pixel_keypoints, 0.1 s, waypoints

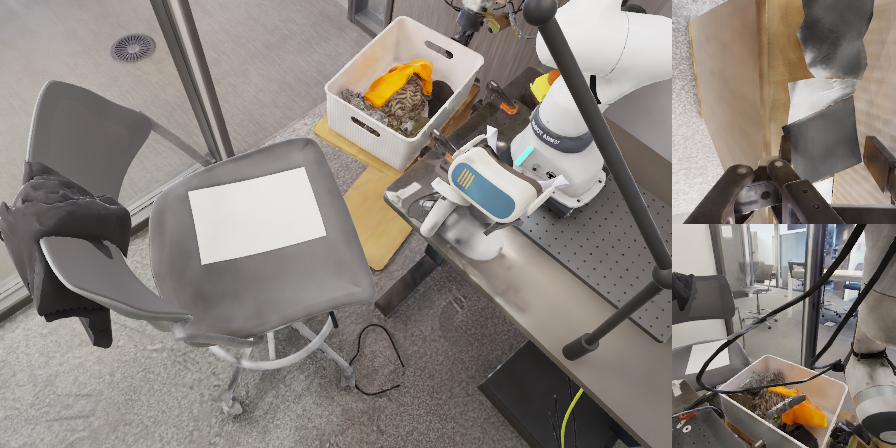R 355 -499 1536, -28 72 63, -54 43 -73, 56. Camera 1218, 0 -45 -89

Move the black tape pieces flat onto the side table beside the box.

R629211509614265499610269519
